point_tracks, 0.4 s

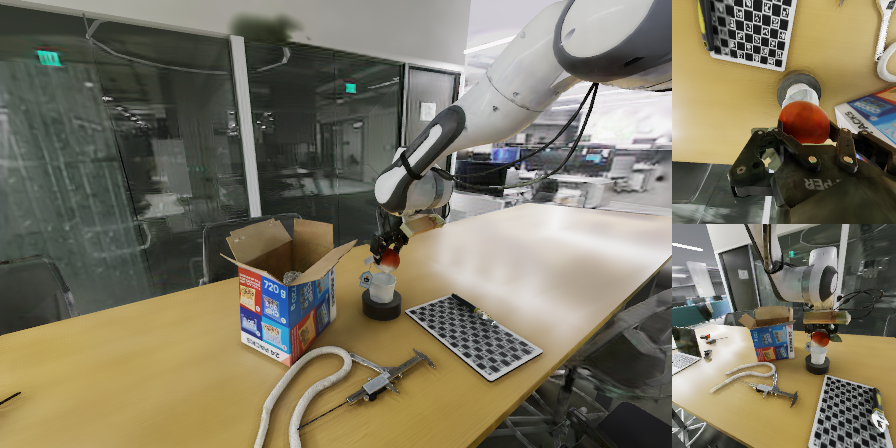R 156 109 836, -10 88 47, -81 20 -54, 73. Camera 531, -3 -96 -29
0: (394.3, 225.3, 0.779)
1: (397.0, 255.3, 0.861)
2: (375.5, 263.5, 0.811)

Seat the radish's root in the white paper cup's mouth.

0: (391.1, 227.7, 0.789)
1: (389.4, 259.0, 0.859)
2: (377.2, 263.5, 0.831)
